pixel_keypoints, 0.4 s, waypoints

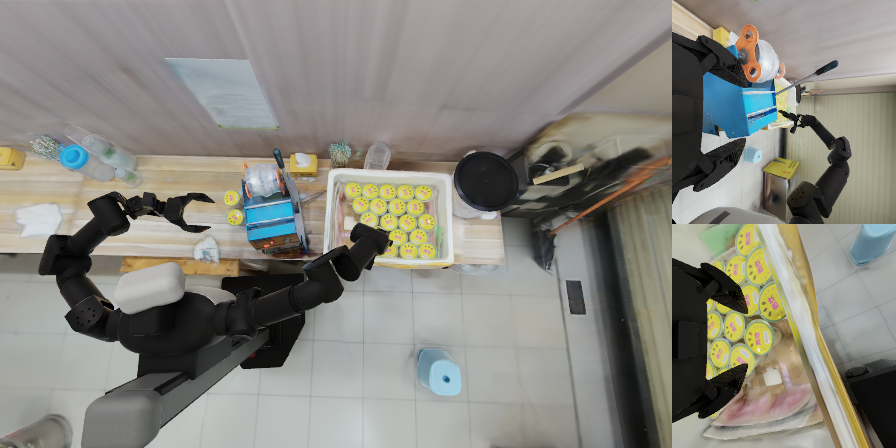R 193 57 1270, 12 -3 99, -91 -40 10, 92. L -464 -35 1025, 95 12 28, -5 97 -22, 92. Camera 1456, -1 -22 -98

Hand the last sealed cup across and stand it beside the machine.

R543527532551525533528520527 L346481500378506501382468499
